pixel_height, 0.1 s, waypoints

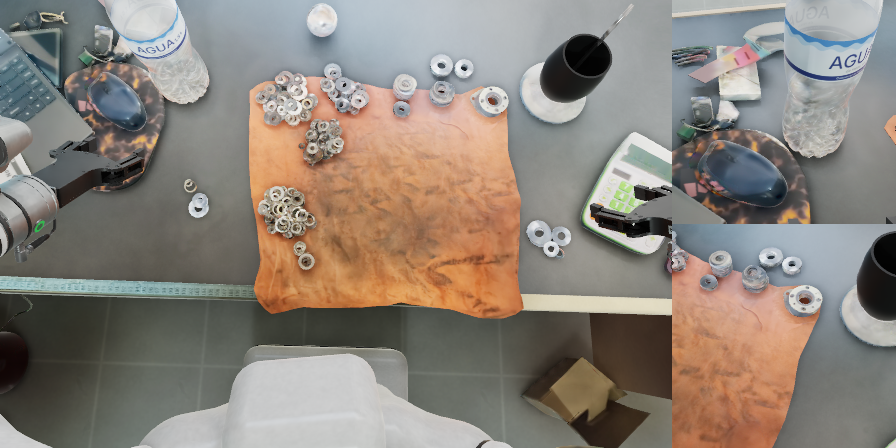R 381 580 160, -21 85 48, 92 1 38, 62. L -280 590 228, 17 74 65, 97 -2 -24, 62. Camera 716, 2 98 22, 100 -2 0

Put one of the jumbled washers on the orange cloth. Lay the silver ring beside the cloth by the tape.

R613218128478501490500 L131168125469502510500
